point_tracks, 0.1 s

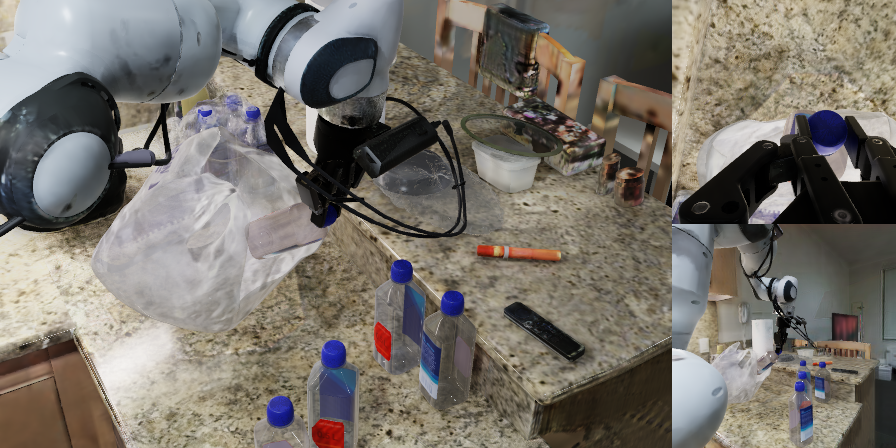R -13 -16 1181, -16 75 64, -65 40 -64, 31. Camera 886, 0 -83 -56
0: (340.7, 143.2, 1.104)
1: (338.2, 205.5, 1.197)
2: (314.6, 219.7, 1.164)

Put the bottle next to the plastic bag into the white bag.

0: (342.9, 140.2, 1.110)
1: (330.3, 203.8, 1.196)
2: (321.6, 209.9, 1.183)
